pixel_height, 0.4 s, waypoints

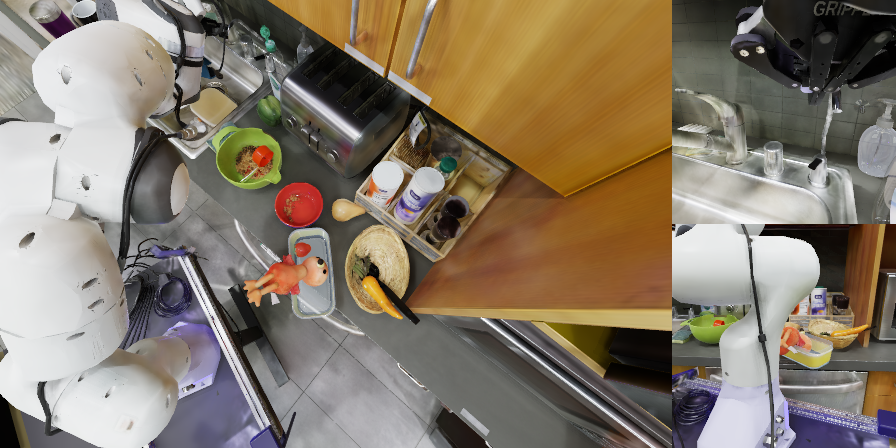R -307 593 756, 31 62 72, 92 -2 -39, 0. Camera 806, 1 96 29, 100 -1 0

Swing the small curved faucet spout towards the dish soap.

R227033213501500503501
